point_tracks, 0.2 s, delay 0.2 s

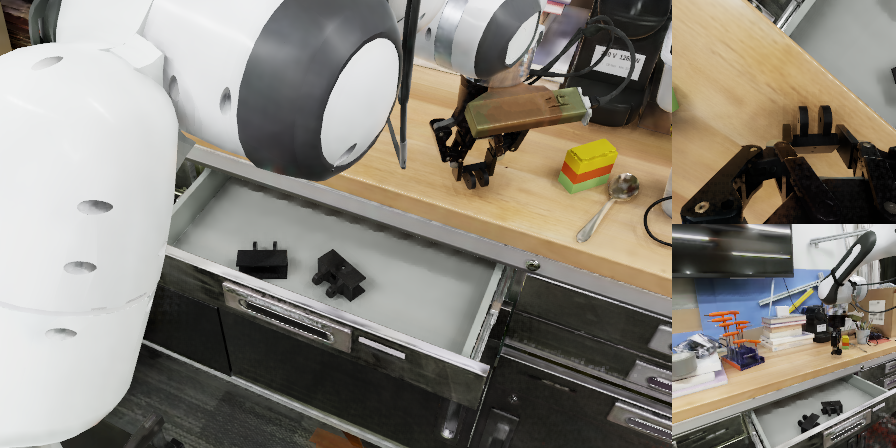R 192 -76 947, 1 68 73, -98 17 -14, 39. Camera 1012, 0 -69 -73
0: (486.2, 99.4, 0.858)
1: (493.0, 166.1, 0.951)
2: (452.9, 172.6, 0.942)

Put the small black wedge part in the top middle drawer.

0: (427.7, 137.0, 0.787)
1: (426.2, 209.3, 0.875)
2: (410.5, 209.9, 0.874)
